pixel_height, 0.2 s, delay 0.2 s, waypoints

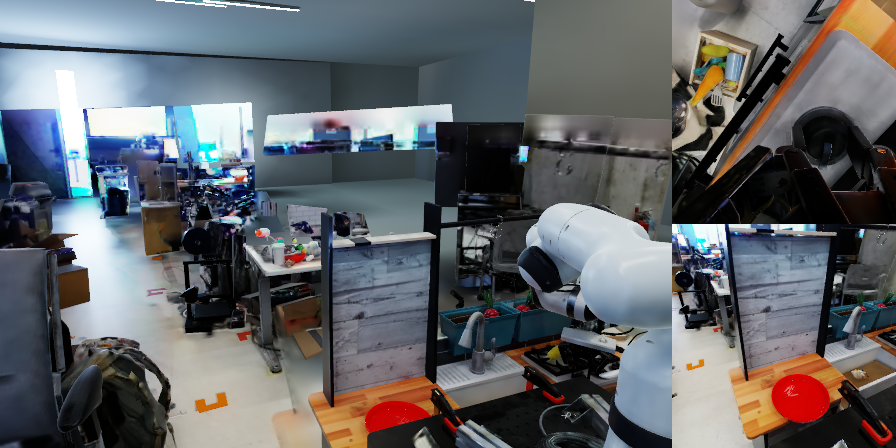R 757 736 1152, 1 100 3, -82 0 57, 37. Camera 763, 0 22 98, 100 0 0

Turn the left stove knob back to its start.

R581375029497502501513
